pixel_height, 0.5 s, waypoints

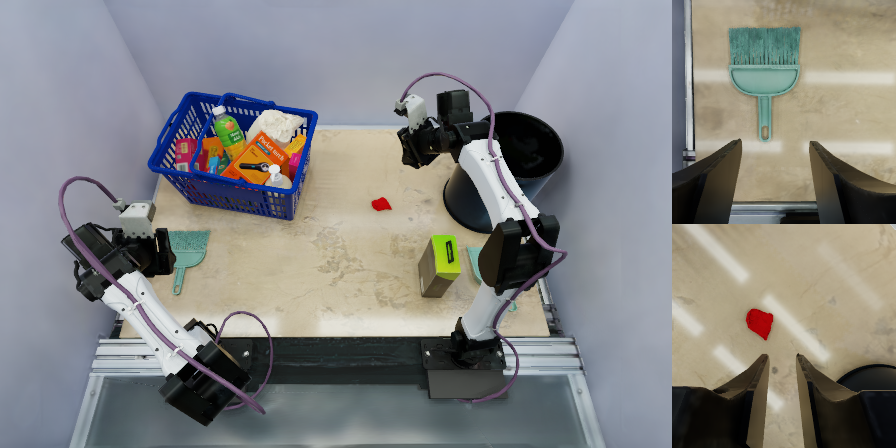R 188 751 611, -47 71 52, 71 -5 70, 24. L -398 786 348, -1 71 71, 100 0 1, 55. Camera 978, 1 88 48, 100 -1 0

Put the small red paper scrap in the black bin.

R410155233500500500494 L158256192500501500499
